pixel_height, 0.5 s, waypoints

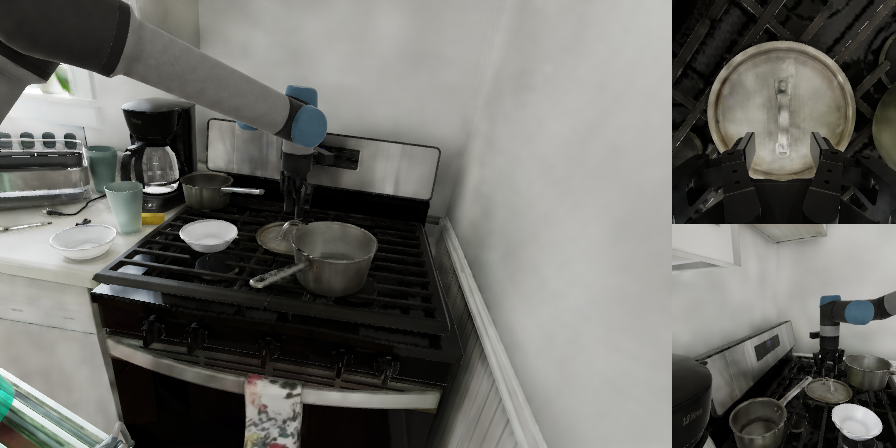R -71 371 874, -1 100 -1, 56 0 -83, 50. Camera 498, 4 42 91, 99 -11 0

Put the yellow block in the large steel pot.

R242175205501518506501
